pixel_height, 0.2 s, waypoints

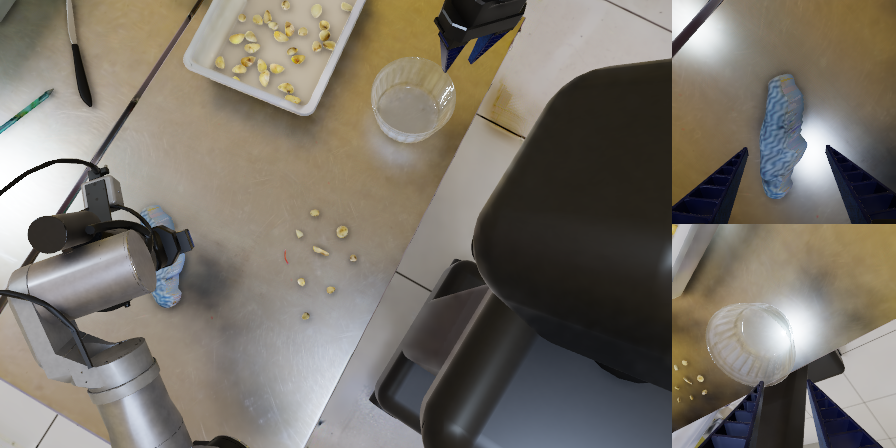R 181 717 387, -17 98 -13, 89 21 40, 45. L -275 786 119, -11 94 31, 95 0 32, 79. Camera 850, 0 98 19, 100 0 0

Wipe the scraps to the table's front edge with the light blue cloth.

R460065128498502499499 L153248064500500500499
